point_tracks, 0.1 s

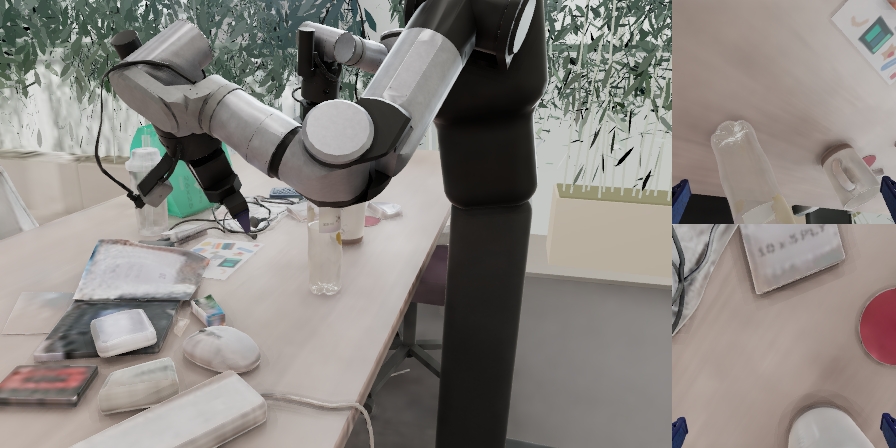R -42 -151 1326, -9 82 57, 96 -9 28, 103. L -171 -24 905, 14 64 76, -51 -61 61, 103. Camera 450, 0 -95 -31
0: (321.9, 115.5, 1.258)
1: (293.5, 163.3, 1.309)
2: (342.7, 160.2, 1.343)
10: (209.7, 156.1, 0.815)
11: (218.3, 188.2, 0.943)
12: (247.9, 232.4, 0.868)

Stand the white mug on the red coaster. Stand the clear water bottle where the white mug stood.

0: (325.1, 115.9, 1.250)
1: (297.8, 164.5, 1.303)
2: (348.7, 162.7, 1.324)
10: (218.3, 161.9, 0.814)
11: (227.5, 191.1, 0.944)
12: (266.2, 230.9, 0.873)
